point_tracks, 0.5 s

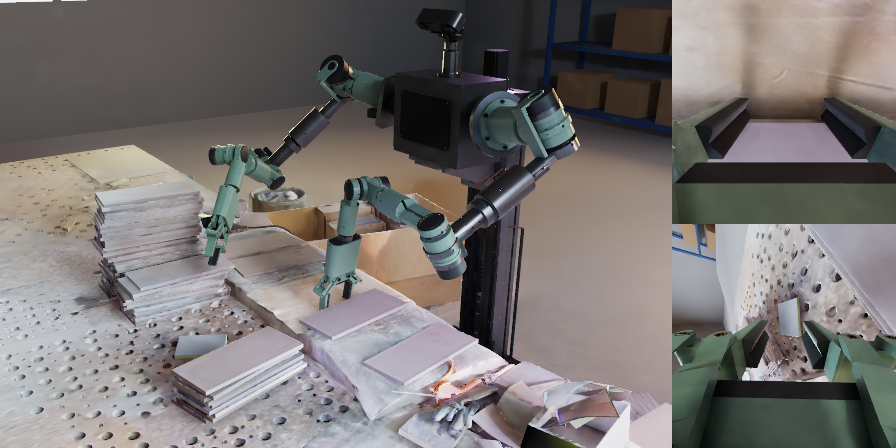R -328 86 1905, -18 86 -48, 5 49 87, 38. L -2 209 1910, -12 88 45, 73 -23 64, 71. Camera 908, 0 -94 -34
0: (223.0, 217.6, 1.962)
1: (209.2, 251.5, 1.880)
2: (213.6, 261.4, 1.930)
10: (341.1, 264.0, 1.856)
11: (347.7, 297.9, 1.940)
12: (322.5, 308.2, 1.881)

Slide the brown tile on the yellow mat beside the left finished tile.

0: (222.0, 217.1, 1.962)
1: (208.1, 250.7, 1.879)
2: (212.7, 261.2, 1.931)
10: (363.8, 274.4, 1.795)
11: (369.8, 308.9, 1.879)
12: (344.6, 320.3, 1.818)
